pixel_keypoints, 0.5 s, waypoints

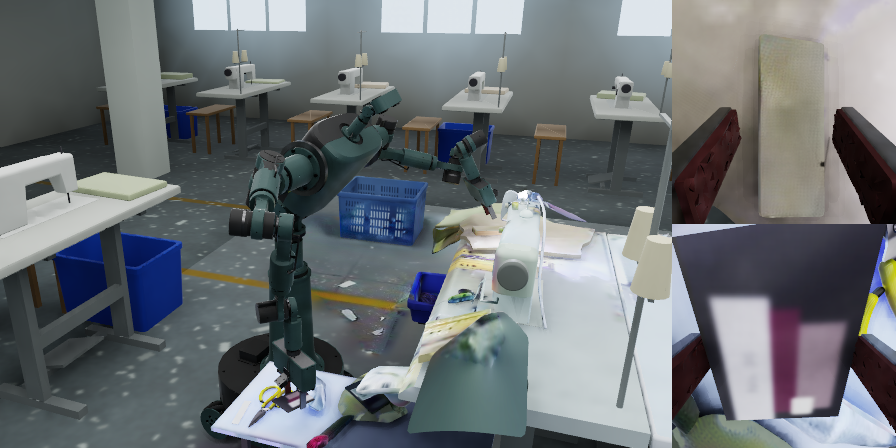R -111 469 1606, 0 93 38, -59 -30 75, 66. L 564 -39 2159, 46 80 38, 18 33 -93, 41. Base. Head 5 60. Camera 806, 0 -94 -34

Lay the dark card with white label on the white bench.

R450707495458775495445754491 L641444500658489498649479502 B500500500 E500500
